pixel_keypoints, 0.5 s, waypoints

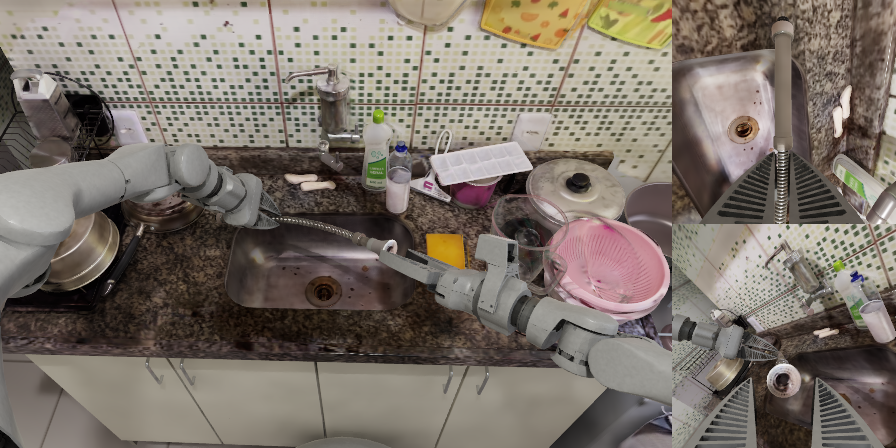R 115 59 964, -68 -30 67, 69 3 72, 68. L -135 -13 1160, 37 24 90, 15 -97 20, 14. Camera 1030, -3 -62 -79

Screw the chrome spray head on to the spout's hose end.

R626589489554552488586551492 L400434443439440442441455445
